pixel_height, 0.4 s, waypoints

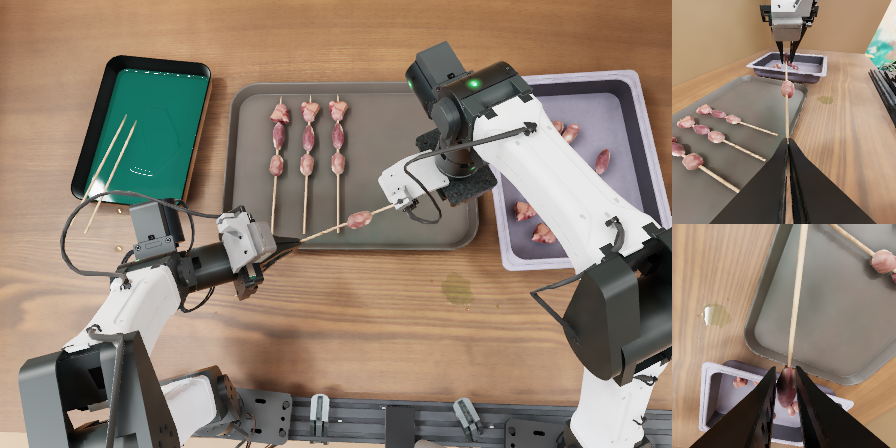R 126 761 297, 1 100 1, -43 -1 90, 21. L -95 777 214, 88 33 33, 35 -1 -93, 3. Camera 880, -4 95 30, 100 4 0

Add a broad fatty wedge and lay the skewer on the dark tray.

R405200118500506503489 L291245103500500500497
